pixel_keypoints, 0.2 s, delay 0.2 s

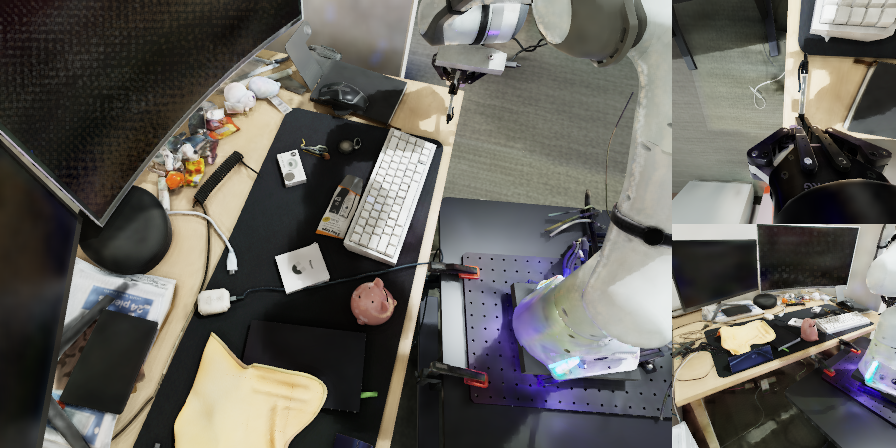R 285 -329 1041, 2 45 89, -97 -21 13, 10. Camera 839, 0 -46 -89

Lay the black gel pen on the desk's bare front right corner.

R622251536614310533606308531
